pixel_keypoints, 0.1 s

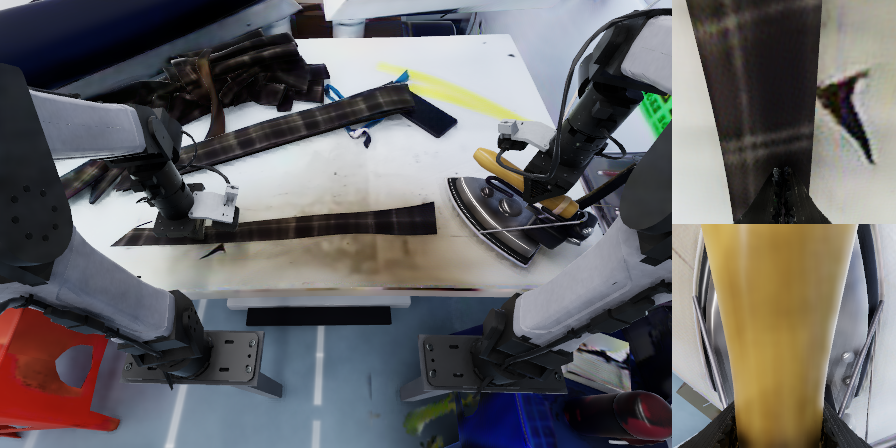R 336 -53 559, -3 56 83, 67 -60 43, 31. L -262 20 629, 2 56 83, 4 83 -56, 4. Camera 562, -2 -51 -86

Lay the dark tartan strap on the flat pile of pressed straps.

R765353462714442489718431464 L338459518364520522365507516
